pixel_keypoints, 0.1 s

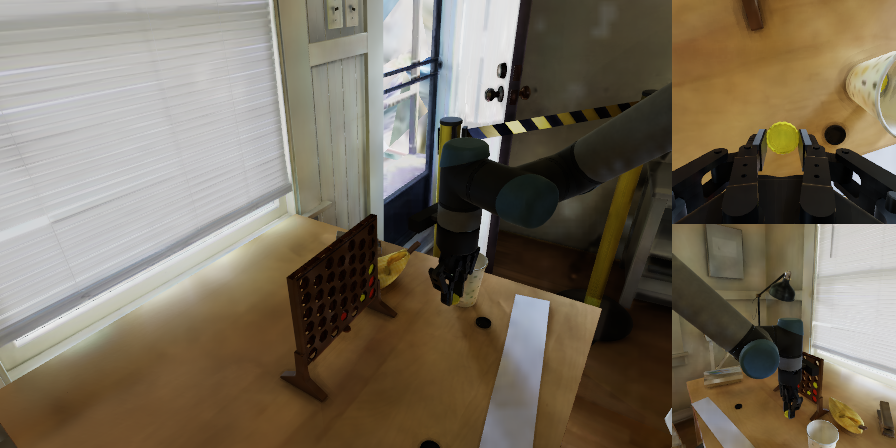R 229 134 825, 6 88 47, 75 -35 56, 28. Camera 633, -6 -88 -47

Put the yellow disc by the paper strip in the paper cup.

R629458561622539567628533547
